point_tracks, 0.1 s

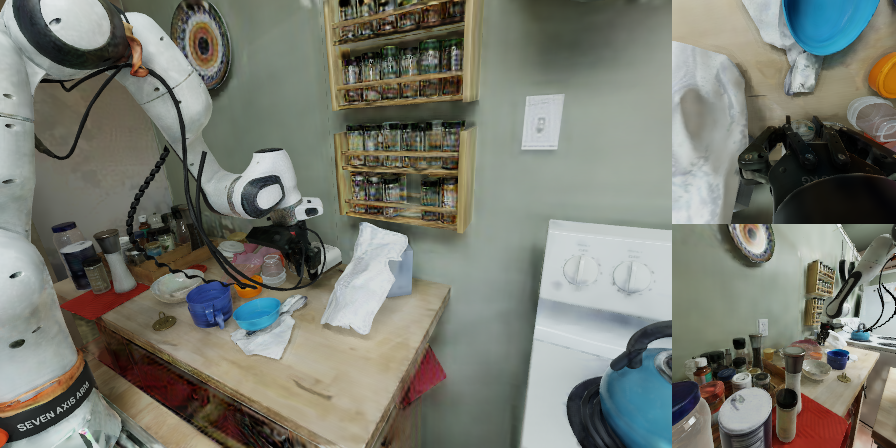R -80 134 919, 22 87 44, -78 -12 62, 42. Camera 512, -9 -93 -35
0: (294.6, 235.6, 0.867)
1: (315.0, 276.2, 0.900)
2: (298.5, 271.4, 0.938)

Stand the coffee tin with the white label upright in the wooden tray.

0: (290.0, 204.8, 0.840)
1: (298.2, 249.0, 0.881)
2: (293.0, 246.7, 0.895)
